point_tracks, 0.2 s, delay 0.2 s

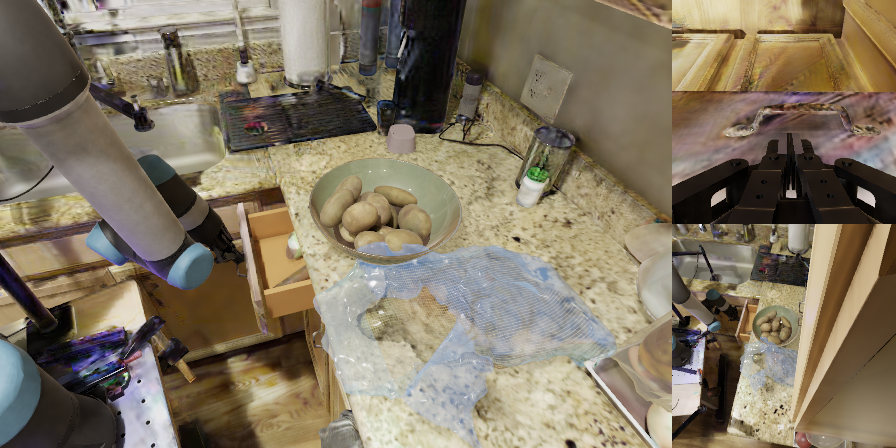R -230 75 902, 38 58 72, -29 -66 69, 1. Camera 606, 0 -71 -70
0: (204.2, 226.4, 0.816)
1: (236.9, 260.0, 0.895)
2: (235.8, 253.3, 0.909)

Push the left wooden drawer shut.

0: (214.8, 225.5, 0.831)
1: (251.3, 255.4, 0.908)
2: (250.2, 249.3, 0.922)
